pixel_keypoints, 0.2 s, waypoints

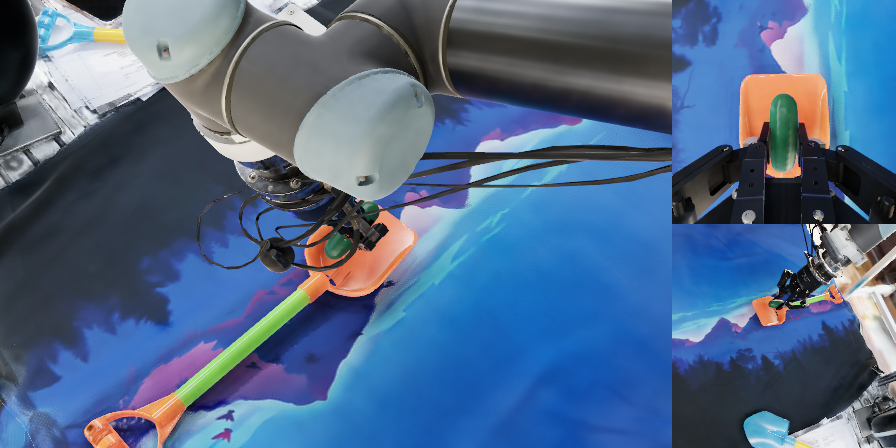R 15 4 803, 28 34 90, 69 57 -43, 25. Camera 717, 1 -61 -79

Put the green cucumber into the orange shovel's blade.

R479454516508509507521525520
